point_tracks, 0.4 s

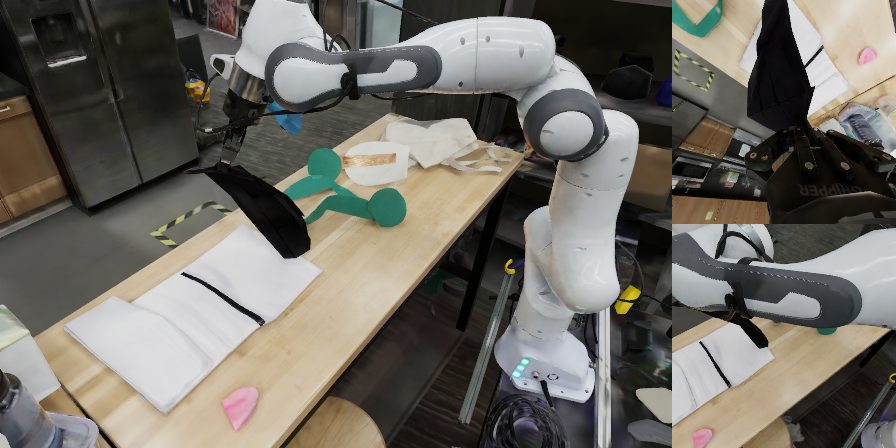R -225 -121 890, -42 71 56, 7 64 -76, 9. Camera 838, 1 -78 -63
0: (242.5, 113.2, 0.823)
1: (225.3, 160.1, 0.901)
2: (223.5, 167.9, 0.879)

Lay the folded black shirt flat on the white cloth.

0: (219.5, 147.5, 0.812)
1: (204.5, 192.8, 0.889)
2: (202.7, 198.8, 0.873)
